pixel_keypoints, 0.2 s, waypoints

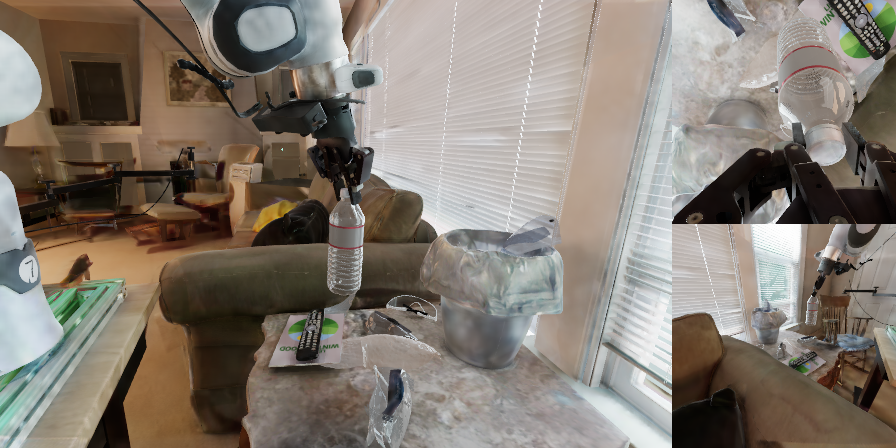R 22 -50 580, 22 85 49, -68 -22 70, 33. Camera 483, 2 -97 -25

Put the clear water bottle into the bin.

R527321541548421543541420508
